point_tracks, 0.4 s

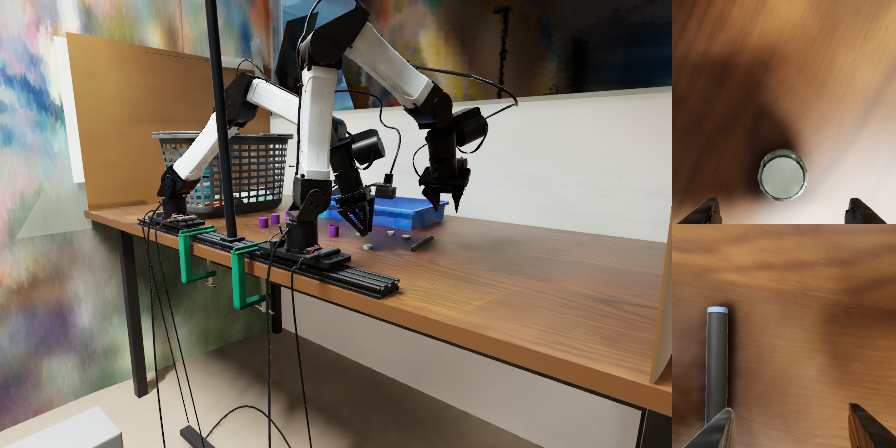R 259 -40 929, 23 77 59, 86 11 -49, 40. L 67 10 926, 32 94 8, -32 18 -93, 44. Camera 242, 0 -98 -20
0: (442.7, 162.8, 0.857)
1: (433.9, 205.7, 0.943)
2: (459.6, 208.1, 0.914)
10: (348.1, 179.5, 0.917)
11: (361.0, 231.1, 0.896)
12: (367.8, 225.8, 0.955)

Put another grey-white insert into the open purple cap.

0: (442.7, 162.9, 0.857)
1: (434.1, 205.7, 0.943)
2: (459.3, 208.1, 0.914)
10: (349.4, 185.7, 0.918)
11: (362.3, 237.3, 0.898)
12: (369.0, 231.5, 0.958)
